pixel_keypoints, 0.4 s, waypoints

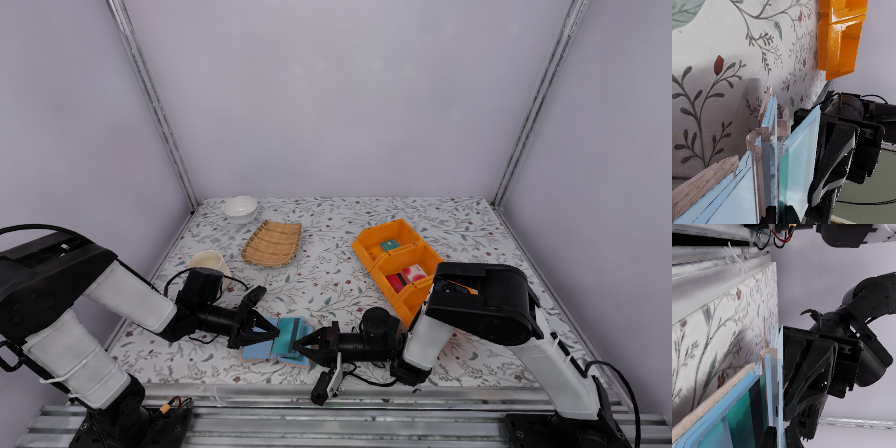R -80 264 633, -99 5 12, -11 -77 -62, 3. L -141 246 661, 94 30 19, 35 -72 -60, 3. Camera 666, -1 -77 -64

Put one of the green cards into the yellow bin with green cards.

R518683498464685492462678498 L384644501439661501437666495
